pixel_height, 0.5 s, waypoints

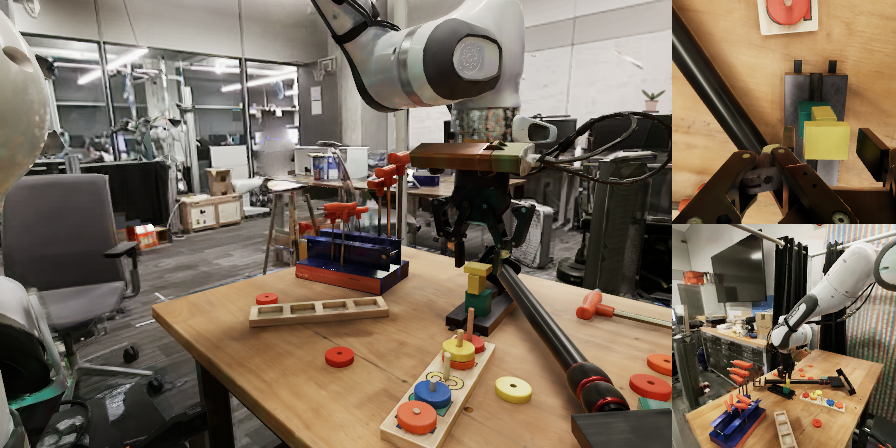R 200 187 571, 0 100 0, -78 0 63, 46. Camera 277, 0 21 98, 100 2 0

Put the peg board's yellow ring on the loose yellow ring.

R477245121500501501499
